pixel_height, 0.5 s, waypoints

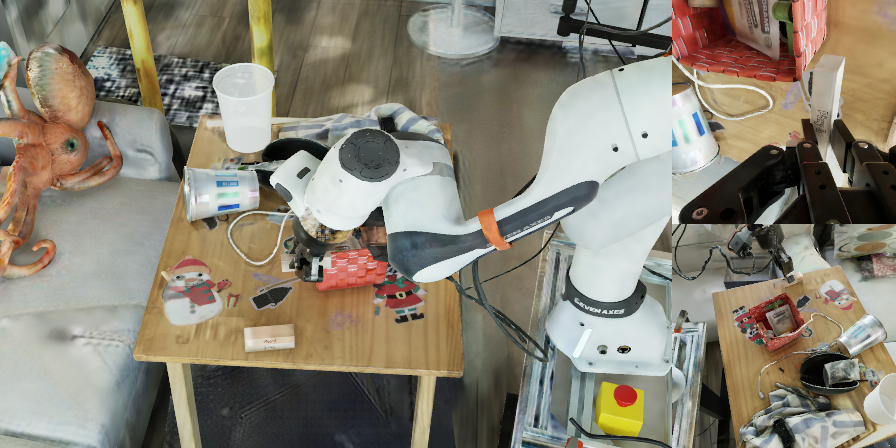R -57 948 899, -28 89 36, 7 39 -92, 18. Camera 1066, 0 70 72, 100 0 0

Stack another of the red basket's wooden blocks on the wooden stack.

R259316075504497504482
